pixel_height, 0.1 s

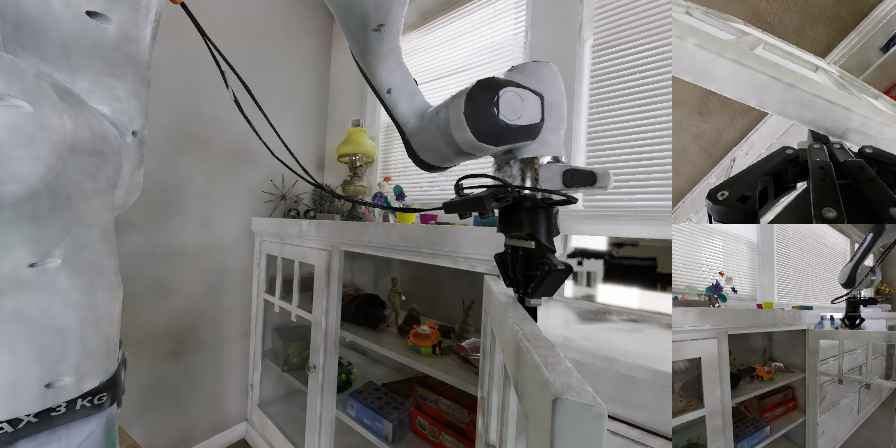R 284 111 394, 6 100 0, 1 0 100, 1. Camera 373, 0 0 100, 100 -6 0

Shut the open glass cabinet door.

R485306263501481496499
